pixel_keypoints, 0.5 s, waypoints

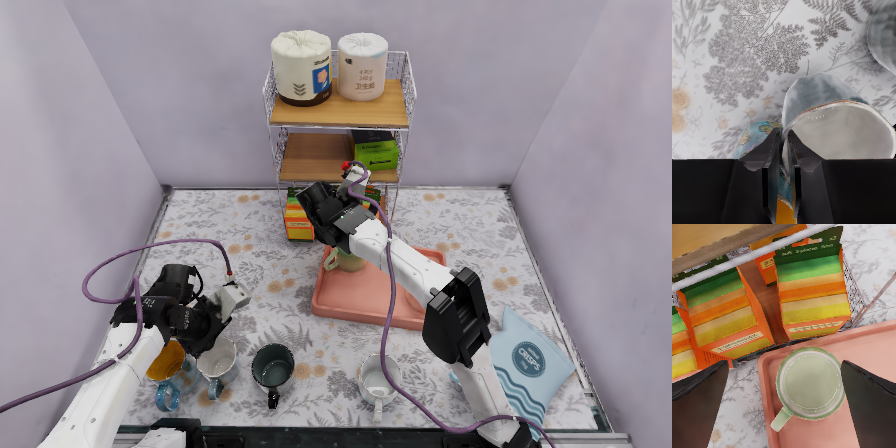R 25 -19 896, 27 -34 90, 92 36 -14, 90. L -271 254 771, 23 36 90, 70 58 -41, 7. Camera 862, 0 -64 -77

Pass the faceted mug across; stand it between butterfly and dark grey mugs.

R500532528498498531537519515 L341677501379690499373679497
